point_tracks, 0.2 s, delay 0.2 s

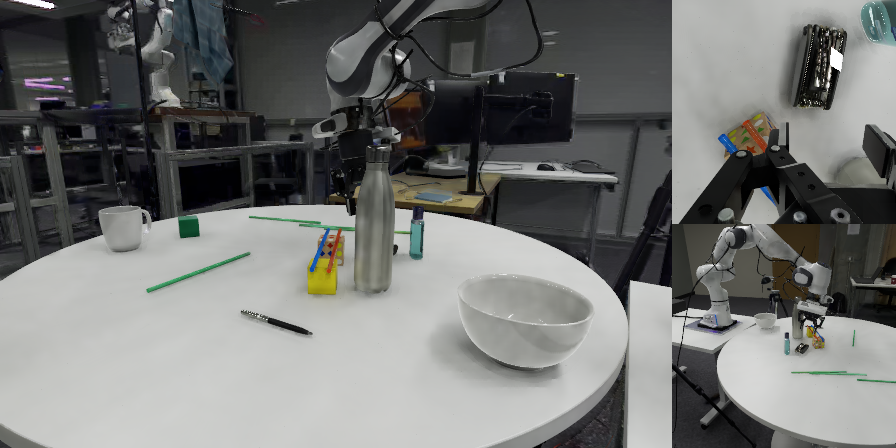R 62 -28 851, 13 99 11, 80 -4 -60, 61. Camera 285, 0 -97 -24
0: (357.7, 155.0, 0.837)
1: (349.2, 212.0, 0.875)
2: (380.9, 209.9, 0.826)

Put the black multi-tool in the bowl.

0: (362.5, 156.3, 0.863)
1: (355.5, 212.0, 0.903)
2: (386.5, 209.0, 0.842)
